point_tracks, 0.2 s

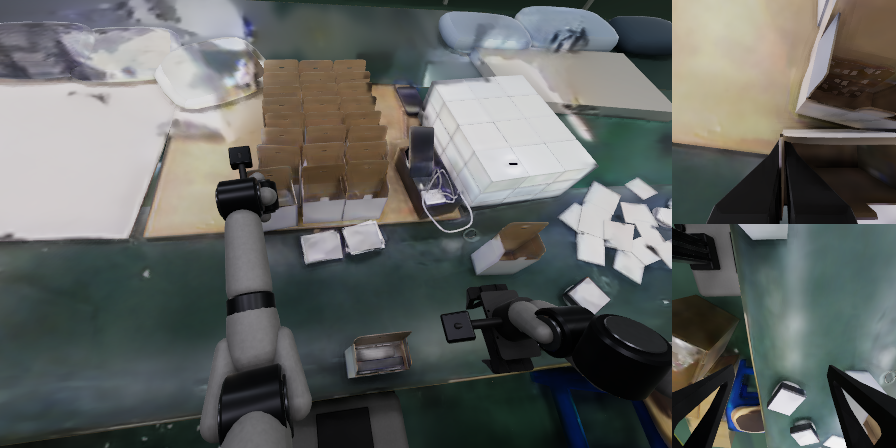R 265 199 536, -9 49 86, -9 -87 49, 89. L -199 -54 686, -21 -7 97, 97 -17 20, 2. Camera 694, 10 -49 -87
0: (522.0, 318.5, 0.432)
1: (490.5, 365.4, 0.509)
2: (470.7, 302.8, 0.563)
10: (247.2, 200.5, 0.569)
11: (256.1, 200.1, 0.688)
12: (246.7, 201.5, 0.683)

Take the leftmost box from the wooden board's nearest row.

0: (522.5, 317.3, 0.433)
1: (491.0, 364.3, 0.510)
2: (471.1, 301.9, 0.564)
10: (249.0, 199.7, 0.570)
11: (258.1, 199.7, 0.689)
12: (249.0, 201.0, 0.685)
